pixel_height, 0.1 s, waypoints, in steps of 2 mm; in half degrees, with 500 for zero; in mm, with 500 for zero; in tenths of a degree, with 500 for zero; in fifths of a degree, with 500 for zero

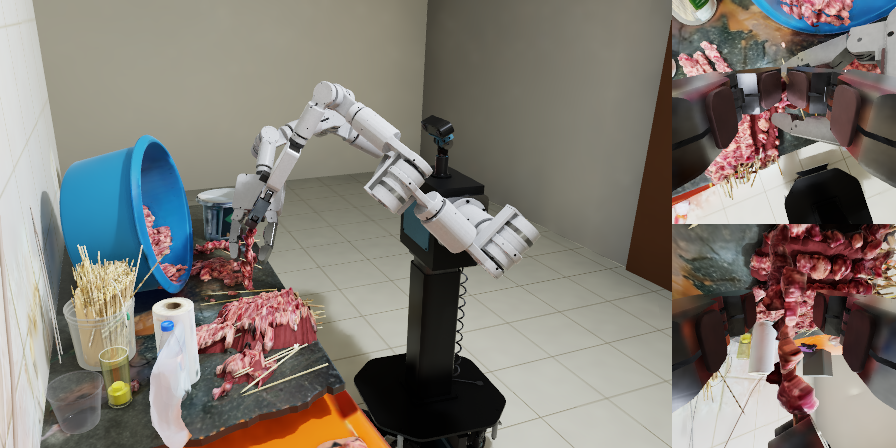R -264 711 1644, -9 70 -71, 99 0 -12, 73. L -256 604 1644, -51 86 0, 2 1 100, 13. Base. Head 0 26. Camera 1640, 0 34 94, 100 0 0

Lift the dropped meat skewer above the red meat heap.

R248259464500499501499 L250225518500499500499 B500500500
